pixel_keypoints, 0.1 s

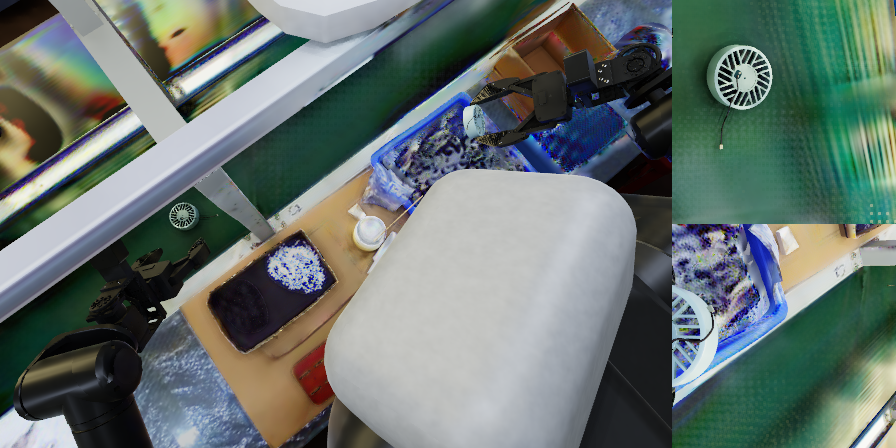R 279 -206 726, -74 9 67, -10 -99 3, 65. L -328 40 773, 1 -48 87, 96 -24 -14, 92. Camera 852, 0 -22 -98

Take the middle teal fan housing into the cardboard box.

R727292489663348511662295510 L322541525364495538318512516
